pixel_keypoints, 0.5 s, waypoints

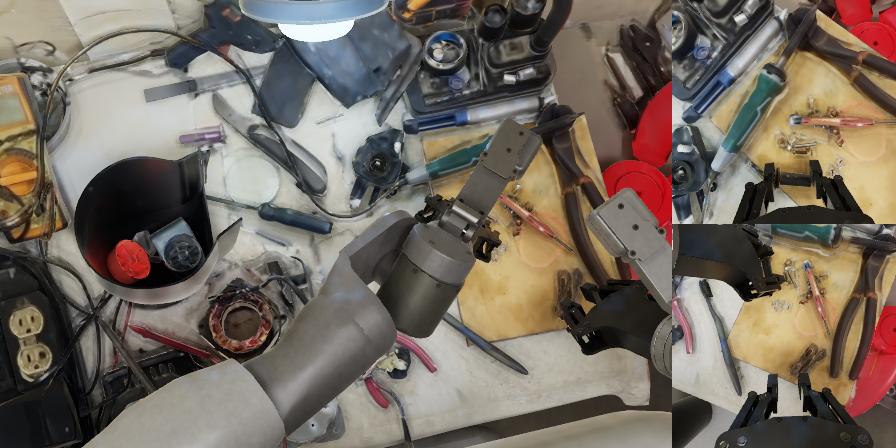R 238 75 874, -32 -15 93, 81 -56 19, 19. L 142 -7 973, 29 -21 93, 83 54 -13, 34. Camera 965, 0 -31 -95

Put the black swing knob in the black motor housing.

R824664500725634500760595500 L486524397488450412468449402
